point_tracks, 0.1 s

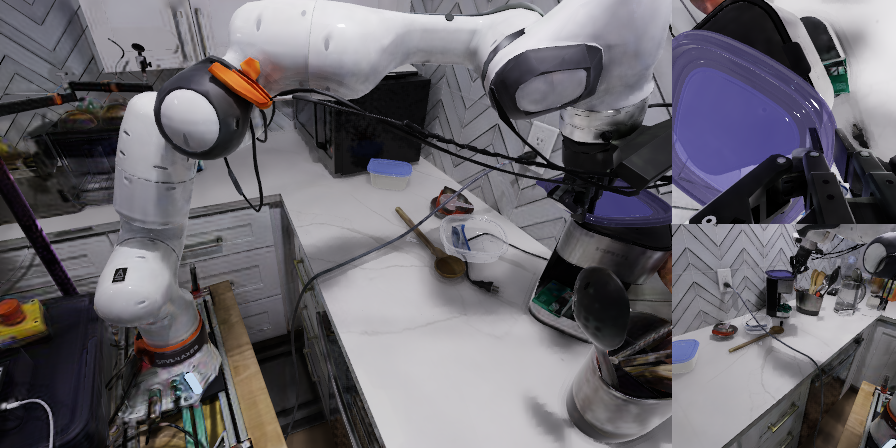R 411 -20 550, 37 67 64, -84 54 -7, 15. Camera 582, -1 -82 -57
0: (592.0, 153.7, 0.472)
1: (590.9, 206.1, 0.551)
2: (574.4, 217.4, 0.548)

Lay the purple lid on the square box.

0: (584.9, 145.2, 0.463)
1: (579.6, 202.3, 0.543)
2: (570.0, 208.7, 0.541)
